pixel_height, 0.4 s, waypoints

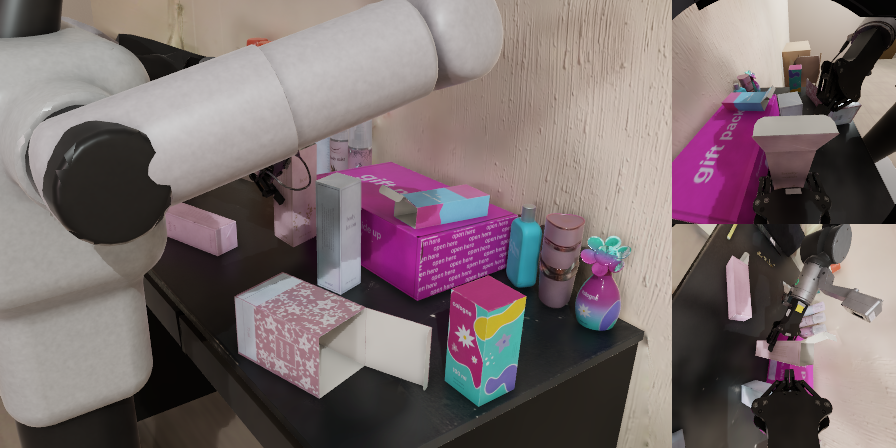R -82 353 1027, 12 54 84, 49 -76 42, 0. L -79 434 1115, 60 60 -53, -72 10 -69, 53. Camera 559, 0 41 91, 100 0 0

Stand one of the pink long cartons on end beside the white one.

R280163203504498493500 L295193121493496499489
